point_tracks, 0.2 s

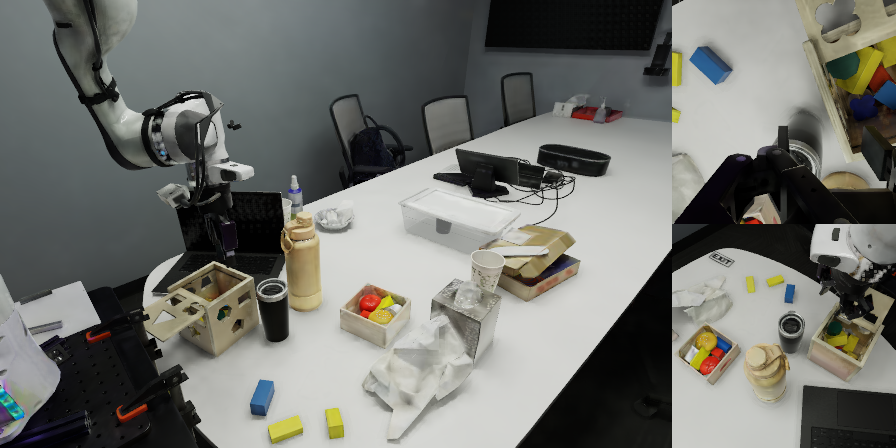R -238 78 858, 11 96 26, -53 -16 83, 57. Camera 675, -2 -89 -45
0: (216.0, 206.1, 0.828)
1: (232.0, 264.0, 0.826)
2: (221.4, 255.6, 0.891)

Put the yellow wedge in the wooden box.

0: (225.7, 213.2, 0.801)
1: (245.6, 271.7, 0.809)
2: (229.9, 262.4, 0.868)
